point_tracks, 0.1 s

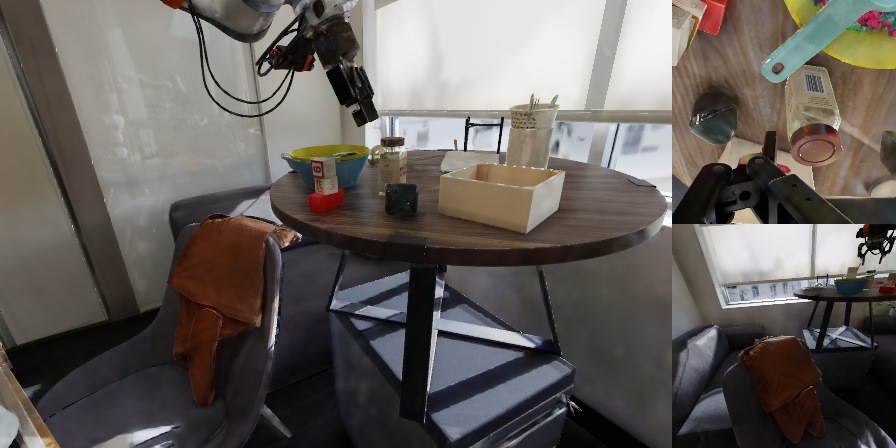R 60 -193 614, 44 88 20, 36 -37 85, 72. Camera 186, -5 -93 -36
0: (340.5, 57.5, 0.590)
1: (361.1, 123.2, 0.575)
2: (374.7, 118.0, 0.654)

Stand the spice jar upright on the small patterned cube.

0: (348.1, 57.1, 0.595)
1: (363.6, 122.4, 0.575)
2: (382.7, 118.0, 0.650)
